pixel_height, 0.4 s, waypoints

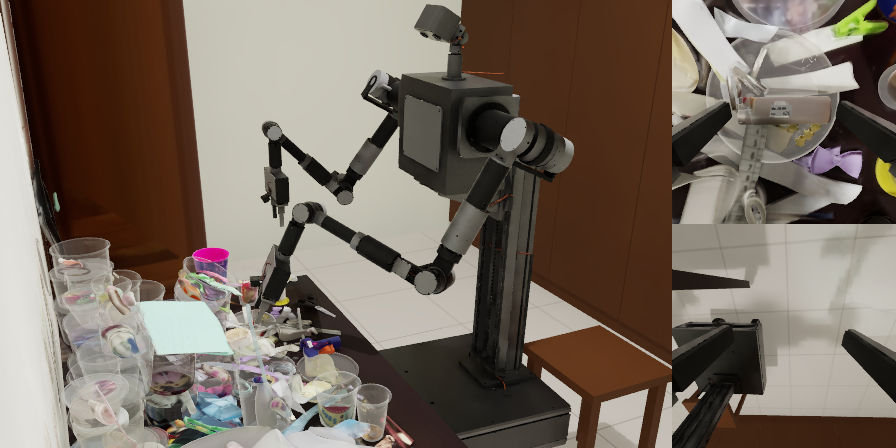R -193 773 2168, 2 100 0, -33 0 94, 82. L -203 829 1607, -41 91 -4, -11 -1 99, 82. Camera 864, 0 34 94, 100 0 0

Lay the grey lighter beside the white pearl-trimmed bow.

R279219090500500500500 L259315024499500499475
